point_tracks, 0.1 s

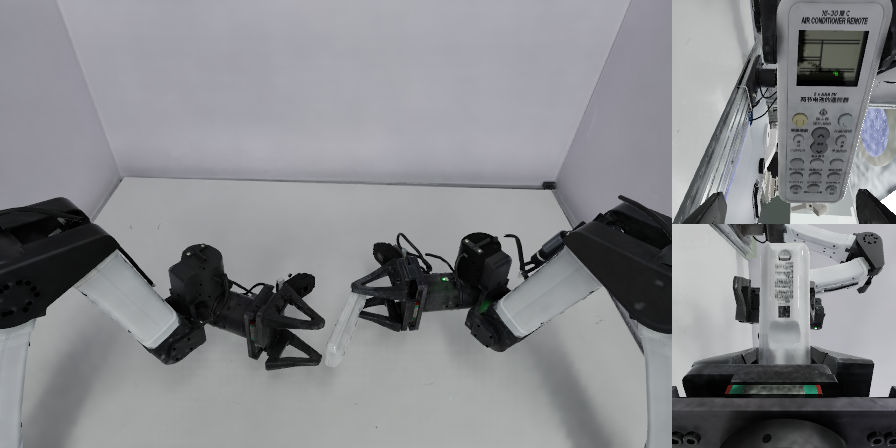R 36 112 666, -99 6 -10, 2 -76 -65, 50. L -33 165 626, 93 27 -24, 6 -77 -64, 76. Camera 671, 2 -76 -66
0: (437.8, 292.1, 0.678)
1: (359.1, 313.1, 0.689)
2: (361.5, 282.8, 0.643)
10: (237.9, 313.7, 0.655)
11: (313.8, 319.3, 0.596)
12: (311.9, 360.2, 0.657)

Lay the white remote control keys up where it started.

0: (437.8, 292.1, 0.678)
1: (359.2, 310.9, 0.685)
2: (361.3, 285.3, 0.647)
10: (249.8, 308.6, 0.646)
11: (327.8, 312.8, 0.586)
12: (326.3, 352.7, 0.651)
